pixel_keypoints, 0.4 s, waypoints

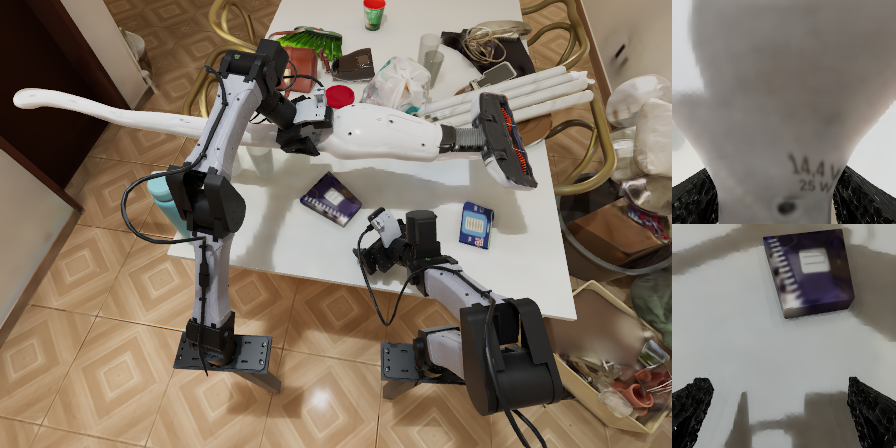R 84 43 875, -55 -18 82, 73 -57 37, 94. L -46 -194 816, 60 34 73, -10 93 -35, 68. Camera 838, -1 -50 -86

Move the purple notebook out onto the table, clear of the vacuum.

R566512553517519543545478541 L444330496482387499485361482
